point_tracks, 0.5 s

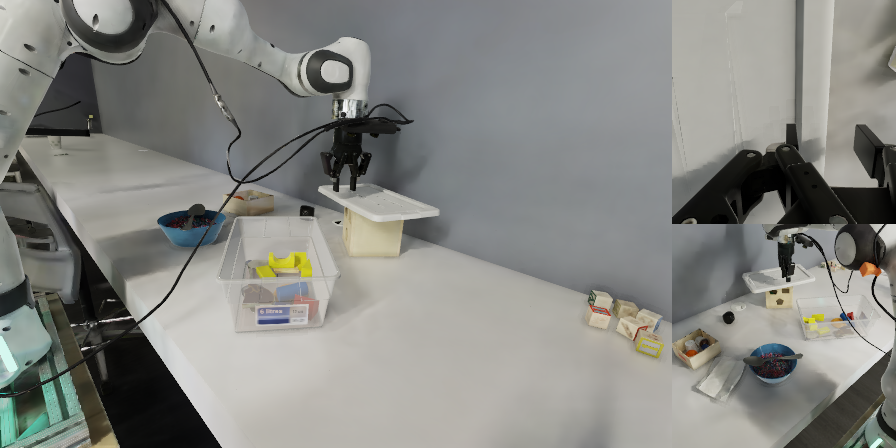R 22 -97 871, -6 95 32, -89 9 -44, 46. Camera 367, 6 -95 -32
0: (347.7, 140.8, 0.833)
1: (355.2, 186.8, 0.885)
2: (333.3, 187.8, 0.856)

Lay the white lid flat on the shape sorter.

0: (346.2, 121.3, 0.810)
1: (354.0, 169.7, 0.862)
2: (331.4, 170.1, 0.832)
